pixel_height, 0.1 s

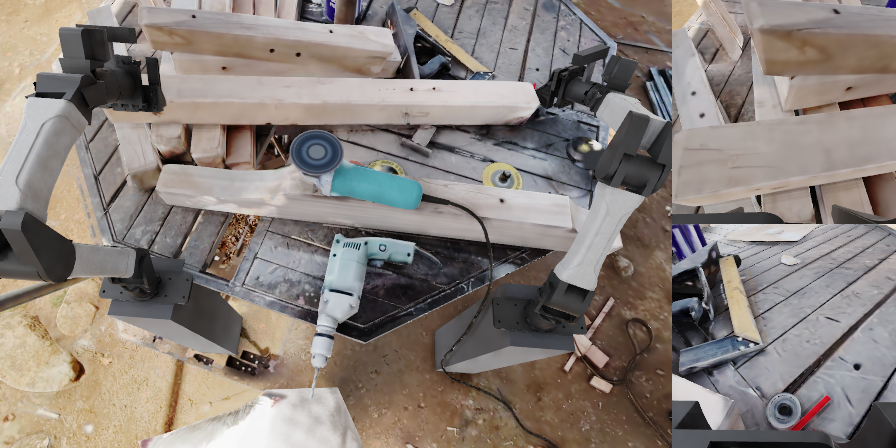R 567 865 775, -46 43 78, 88 11 46, 46. L -394 687 584, 4 67 74, 100 1 -6, 74. Camera 901, 1 91 41, 100 -1 0

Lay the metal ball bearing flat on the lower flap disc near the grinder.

R542093043508493489499 L145102214
